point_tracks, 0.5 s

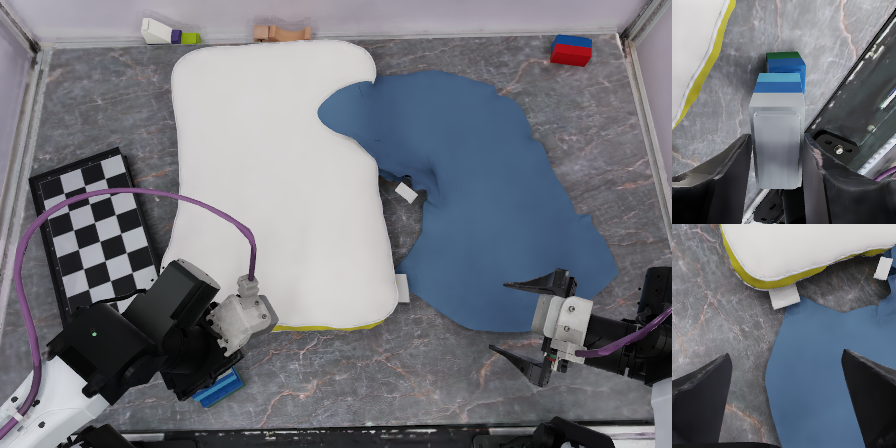R 213 117 699, -85 -19 49, 27 -96 10, 77. L -177 199 754, 32 29 90, 52 75 -42, 31. Camera 884, -1 -34 -94
0: (607.1, 345.0, 0.640)
1: (494.5, 354.0, 0.694)
2: (513.2, 279.7, 0.704)
10: (151.9, 364.5, 0.646)
11: (214.6, 385.7, 0.743)
12: (198.9, 353.5, 0.765)

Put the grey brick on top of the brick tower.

0: (607.2, 345.0, 0.640)
1: (494.6, 354.3, 0.694)
2: (513.4, 279.4, 0.704)
10: (152.3, 368.8, 0.647)
11: (211.7, 379.0, 0.750)
12: (205.7, 366.4, 0.759)
